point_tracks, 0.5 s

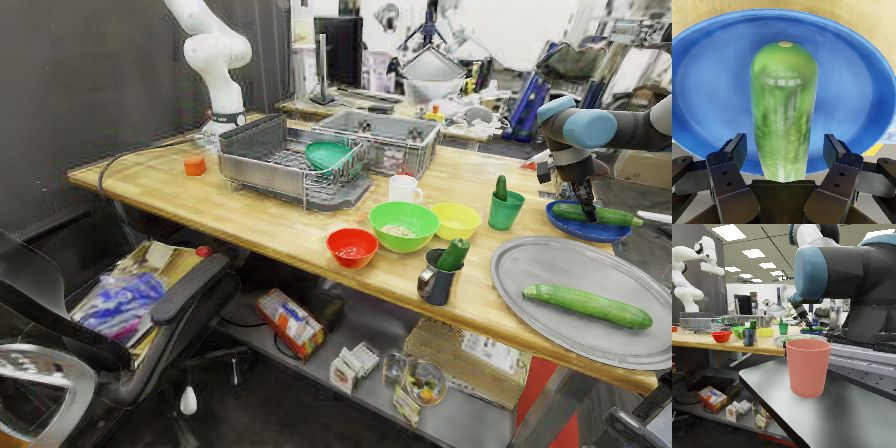R 658 -31 838, 48 84 24, 47 -48 75, 65. Camera 454, 2 -84 -54
0: (576.5, 171.1, 0.810)
1: (592.7, 219.8, 0.806)
2: (588.8, 204.9, 0.870)

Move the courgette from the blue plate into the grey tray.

0: (576.7, 172.1, 0.811)
1: (591.4, 214.8, 0.831)
2: (590.5, 211.3, 0.846)
